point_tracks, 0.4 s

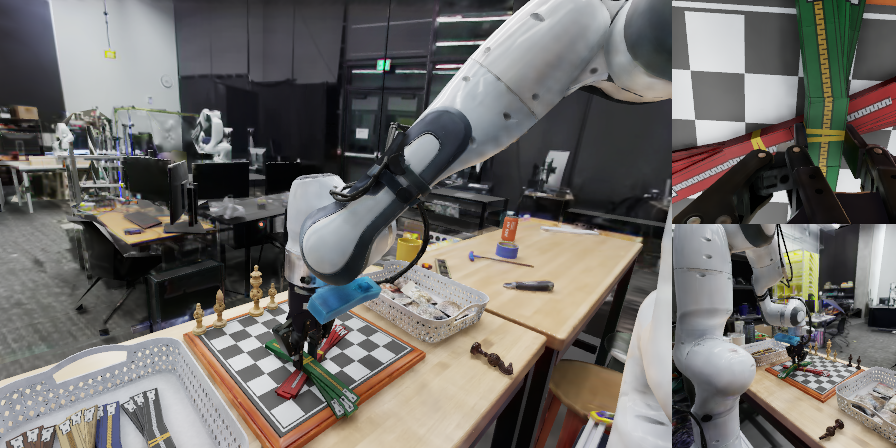R -57 252 606, -6 97 24, -70 13 -70, 27. Camera 443, 6 -97 -24
0: (308.0, 300.4, 0.577)
1: (314.9, 353.8, 0.622)
2: (295.4, 364.5, 0.589)

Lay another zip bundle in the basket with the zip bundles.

0: (308.5, 299.4, 0.576)
1: (310.0, 355.8, 0.612)
2: (301.6, 360.4, 0.598)
